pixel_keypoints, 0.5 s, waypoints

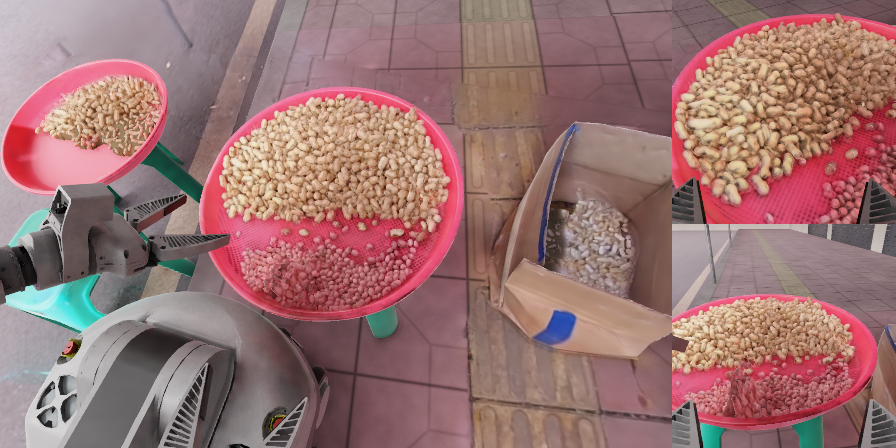R -99 199 413, 32 -63 71, 95 19 -26, 119. L -234 -9 604, 60 -24 76, 74 54 -41, 119. Camera 1054, -14 -46 -88

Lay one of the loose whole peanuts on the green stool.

L309498552390507554371464516
